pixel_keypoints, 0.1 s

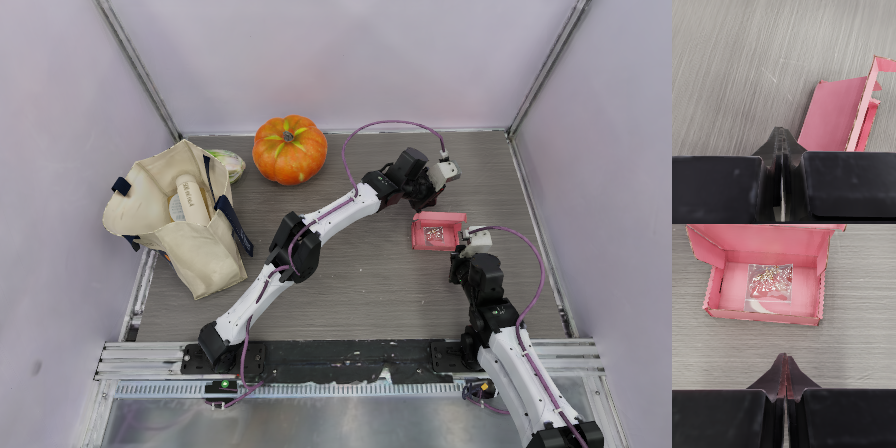R 311 89 966, -3 -55 83, 100 -4 0, 0. L 270 -62 1019, 82 6 57, 29 82 -49, 0. Camera 962, -2 -50 -87

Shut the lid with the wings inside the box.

L568459488601468488597459488
